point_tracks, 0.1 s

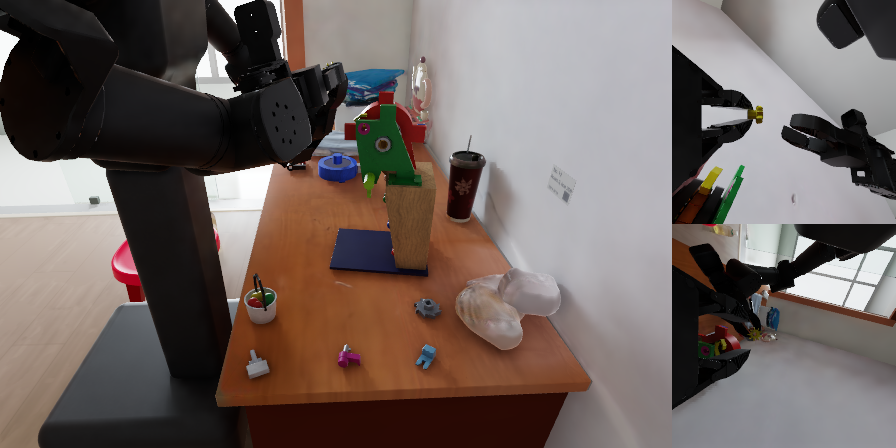R -25 -261 700, 28 -50 82, 92 -12 -38, 48. L 1 -291 782, 45 -51 -73, 58 79 -20, 16. Camera 552, -1 -86 -51
0: (297.8, 90.4, 0.602)
1: (304.8, 80.4, 0.713)
2: (339.9, 70.4, 0.687)
10: (312.1, 119.0, 0.870)
11: (342.1, 82.6, 0.778)
12: (331.5, 69.4, 0.786)

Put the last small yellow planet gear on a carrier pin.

0: (279.9, 119.2, 0.592)
1: (300.0, 105.8, 0.704)
2: (334.6, 101.0, 0.672)
10: (321.2, 117.3, 0.921)
11: (350.1, 83.4, 0.829)
12: (341.2, 72.9, 0.833)
